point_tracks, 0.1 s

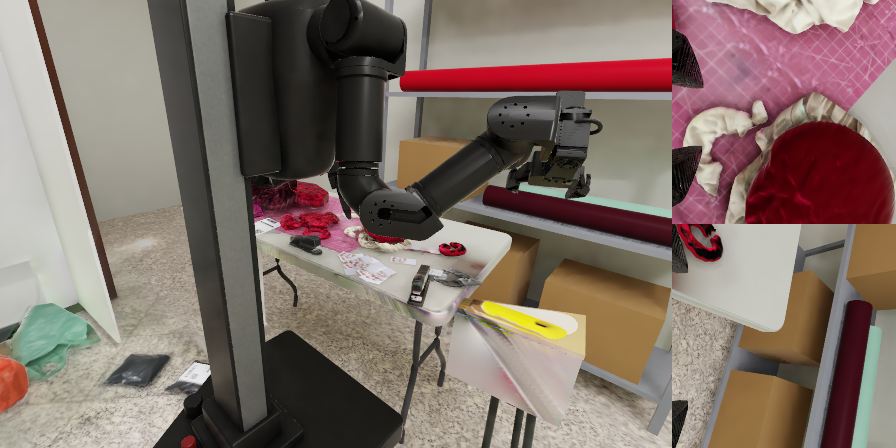R 471 -67 781, 35 28 89, 90 15 -40, 92. L 45 -33 1210, 30 89 36, 5 36 -93, 45. Camera 468, 0 -93 -36
0: (551.7, 173.5, 0.674)
1: (513.1, 192.3, 0.804)
2: (568.9, 198.1, 0.759)
10: (338.7, 183.5, 1.168)
11: (349.4, 217.8, 1.180)
12: (347.9, 211.7, 1.241)

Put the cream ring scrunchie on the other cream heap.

10: (339.4, 183.3, 1.170)
11: (350.1, 217.4, 1.184)
12: (348.4, 211.2, 1.245)
